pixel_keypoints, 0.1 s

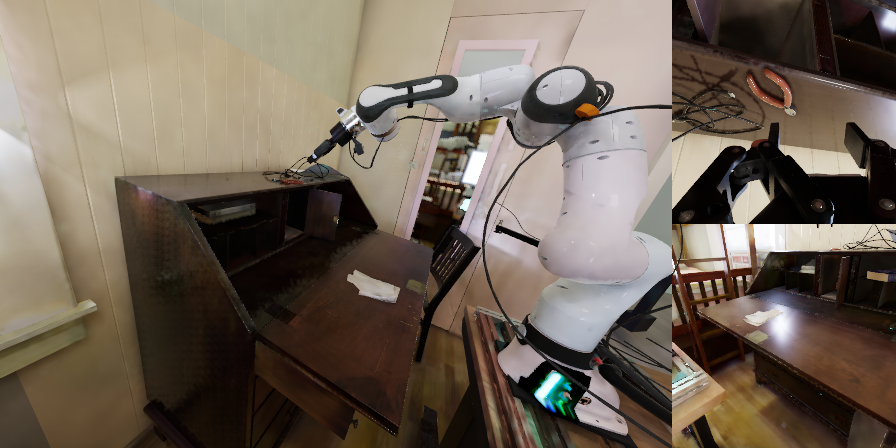R -89 -240 841, -76 57 31, -14 33 -93, 60. Camera 419, 16 -93 -33

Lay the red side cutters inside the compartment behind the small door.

R499373524476405512472406526
